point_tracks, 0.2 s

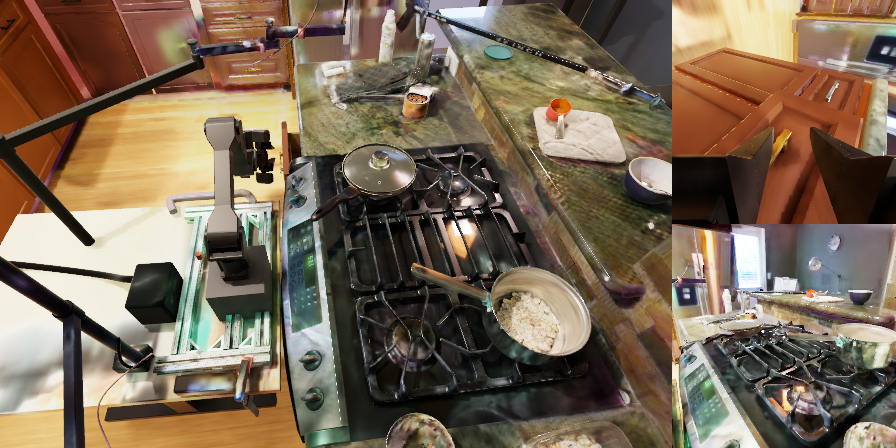R -233 -259 1366, 33 -34 88, -2 -94 -35, 33. Camera 1019, 0 -60 -80
0: (255.7, 159.7, 1.260)
1: (273.4, 160.8, 1.375)
2: (272.1, 146.2, 1.357)

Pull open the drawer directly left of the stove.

0: (252.8, 150.4, 1.238)
1: (271.4, 156.9, 1.353)
2: (269.9, 141.7, 1.342)
